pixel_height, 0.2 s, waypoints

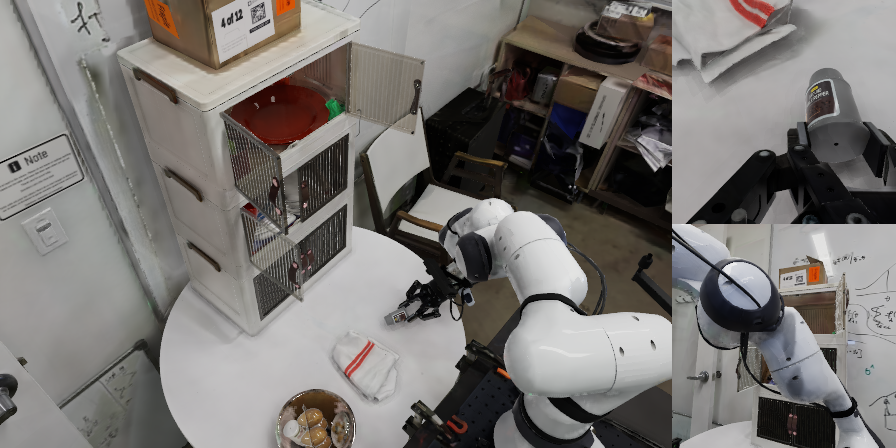R 210 1319 891, -77 55 -32, -40 -3 92, 41. Camera 1357, 0 72 69, 100 0 0

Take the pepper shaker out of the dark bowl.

R405316024496504498460
